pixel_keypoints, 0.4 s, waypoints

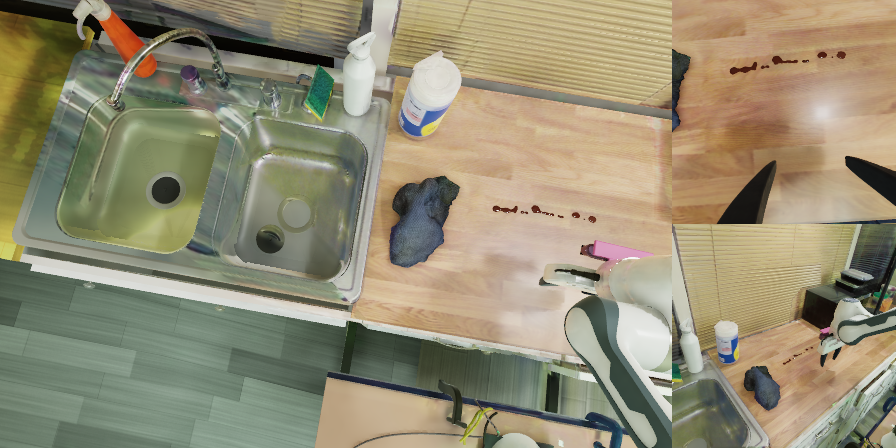R 503 137 892, 0 18 98, 97 23 -4, 90. Camera 986, 0 -20 -98

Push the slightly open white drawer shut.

R780622490722613491762628491
